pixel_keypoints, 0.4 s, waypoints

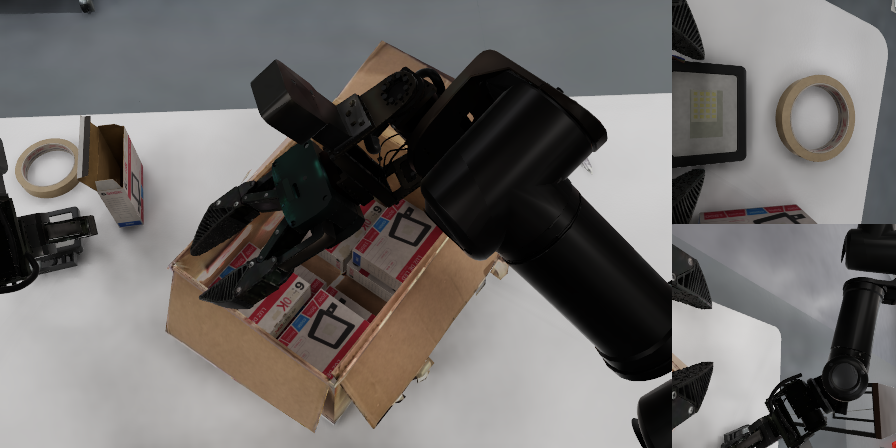R -127 48 613, -79 53 31, -28 -76 59, 50. L -413 19 936, -13 -1 99, 97 -23 12, 94. Camera 838, 0 -48 -88

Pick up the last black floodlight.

R465474500373617502362535498 L191523508250507506187530508
